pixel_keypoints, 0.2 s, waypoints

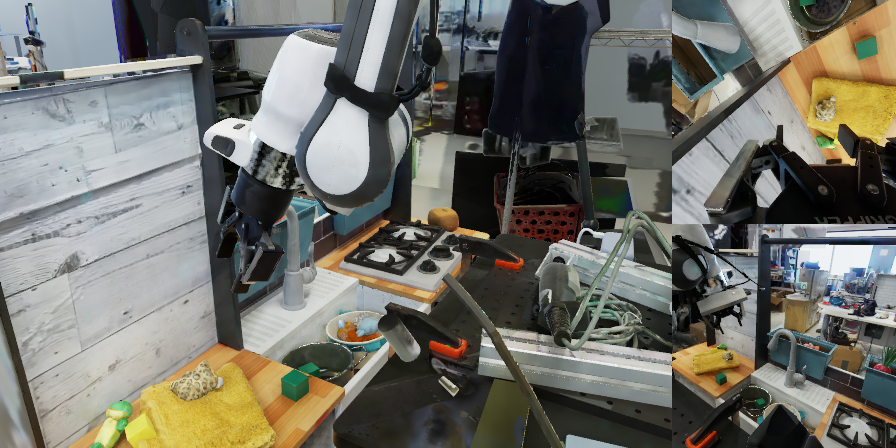R -144 66 769, -38 78 49, 44 62 -65, 69. Camera 646, 0 -93 -37

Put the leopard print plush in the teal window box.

R405507474368579471396642485
